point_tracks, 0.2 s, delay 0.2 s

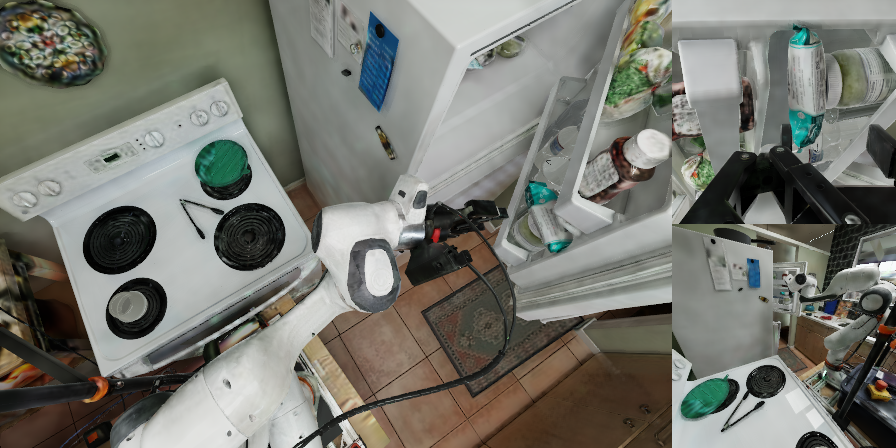R 295 -8 622, 96 -5 29, -25 35 90, 60. Camera 1073, 0 -35 -94
0: (436.4, 223.2, 0.587)
1: (506.3, 211.9, 0.586)
2: (477.4, 227.0, 0.658)

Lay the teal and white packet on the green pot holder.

0: (437.6, 221.5, 0.585)
1: (508.0, 208.9, 0.582)
2: (479.4, 225.7, 0.655)
